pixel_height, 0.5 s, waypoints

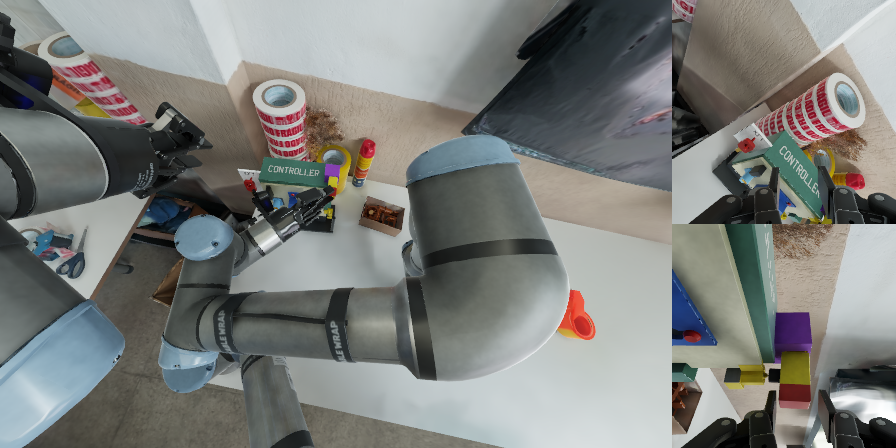R 15 462 275, 77 1 63, 1 -100 0, 39. L -209 277 236, 10 71 70, 65 -58 49, 36. Camera 762, 7 92 38, 100 -7 0

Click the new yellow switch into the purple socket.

R325197301500498499501 L197152485499500500501
